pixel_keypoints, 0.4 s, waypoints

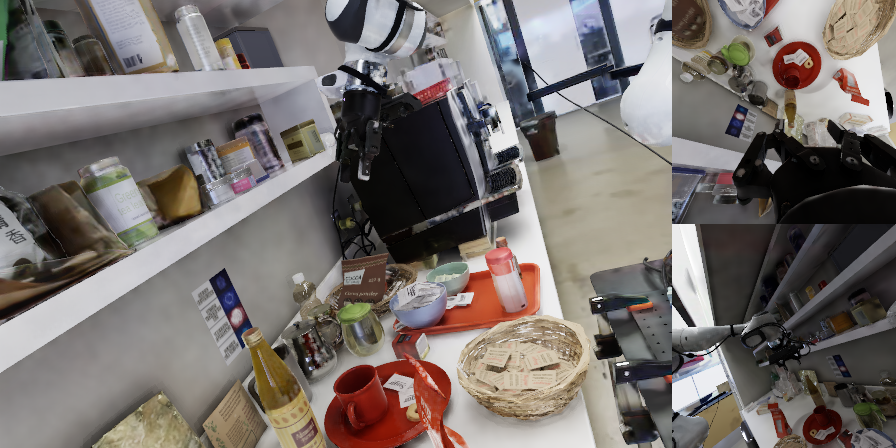R 32 -85 872, -11 99 -4, 43 1 -90, 74. Camera 551, -37 -91 -20

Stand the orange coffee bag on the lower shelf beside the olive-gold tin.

R529432447511533380557515411
